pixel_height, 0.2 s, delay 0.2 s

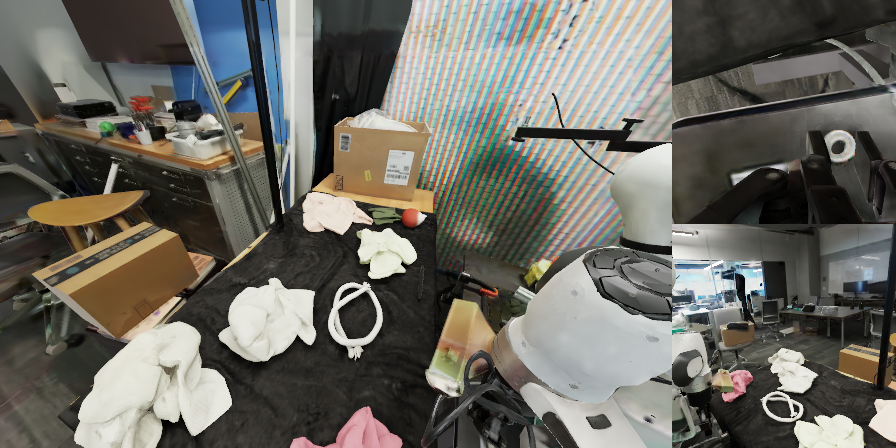R 262 464 117, 5 100 0, 60 -3 80, 16. Camera 481, 2 57 82, 100 -3 0

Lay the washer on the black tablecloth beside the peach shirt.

R476402039502499495484
